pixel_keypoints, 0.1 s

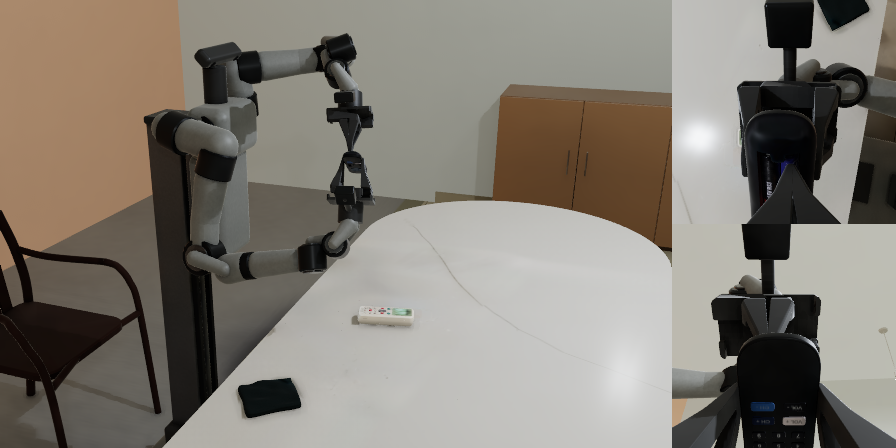R 38 -136 1649, 5 -99 14, 99 3 -16, 42. L 32 -167 1652, -1 97 -24, -99 3 15, 0. Camera 822, 0 -94 -34

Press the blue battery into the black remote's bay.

R515483501505404500526404502 L513322500508396501517395501
